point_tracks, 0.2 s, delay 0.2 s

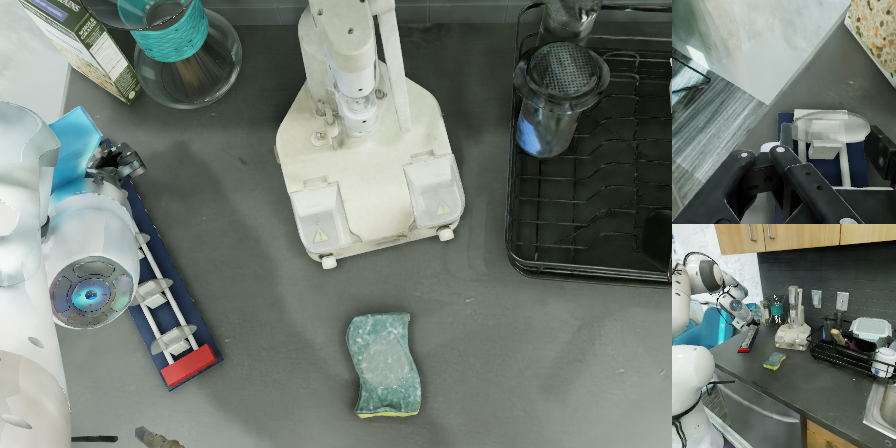R -308 -73 955, -30 -39 87, 86 -50 7, 57. Camera 888, -10 -31 -95
0: (87.7, 200.2, 0.850)
1: (57.4, 180.1, 0.952)
2: (113.3, 149.1, 0.958)

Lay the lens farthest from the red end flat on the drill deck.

0: (81.7, 185.1, 0.801)
1: (63.3, 159.1, 0.904)
2: (89.6, 140.6, 0.906)
